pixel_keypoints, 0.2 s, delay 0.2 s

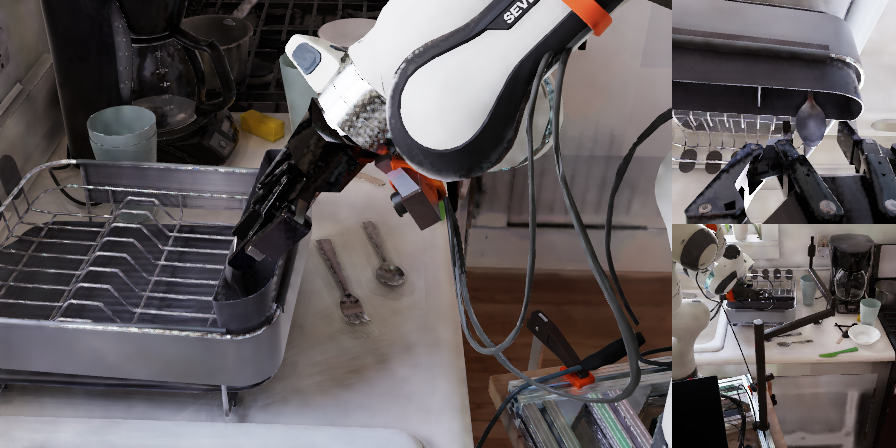R -88 21 857, -61 67 43, 2 55 -83, 46. Camera 669, 0 -84 -55

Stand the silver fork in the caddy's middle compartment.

R504370483433476490432543483
